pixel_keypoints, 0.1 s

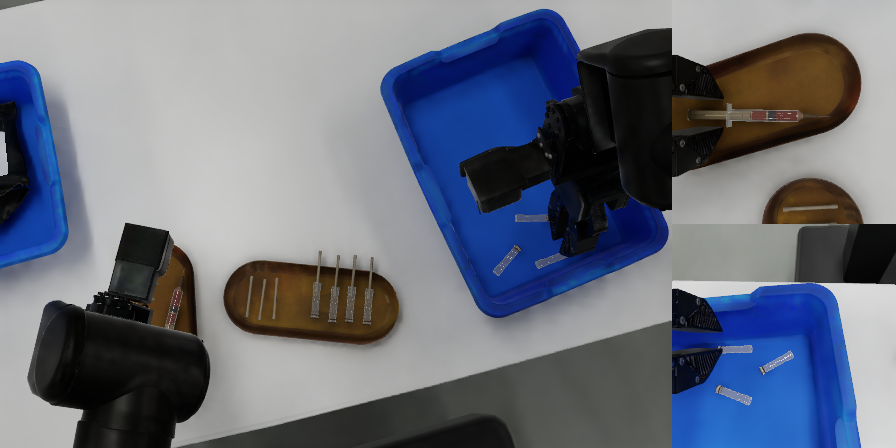R 262 16 953, 10 48 87, -29 -82 49, 15. L -209 158 990, 0 18 98, 98 21 -4, 26. Camera 1021, 0 -19 -98

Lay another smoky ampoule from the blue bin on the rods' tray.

R742454544735550540724518537 L301695501345707500304694501
